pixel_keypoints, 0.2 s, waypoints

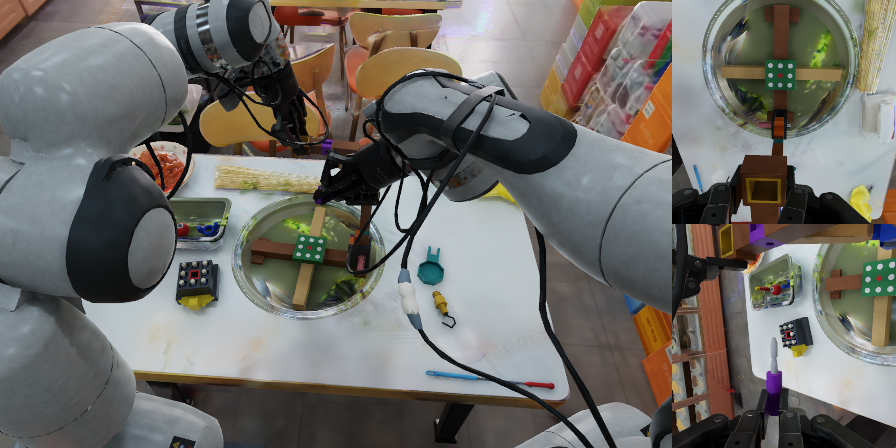R -24 -50 789, -72 35 59, 67 55 49, 12. L -69 -162 889, 29 65 70, 18 -76 63, 37. Camera 952, 0 -63 -78

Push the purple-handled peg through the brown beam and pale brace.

R536399540481436539489446531 L444305500467376487465385513
